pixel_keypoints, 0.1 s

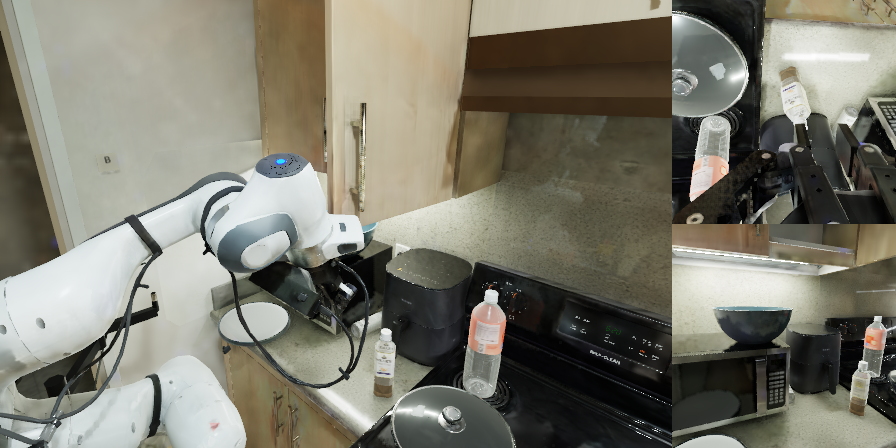R -5 159 739, 21 70 68, -77 -31 56, 26. Camera 858, 0 -94 -33

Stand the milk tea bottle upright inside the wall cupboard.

R476583537502646523488633523
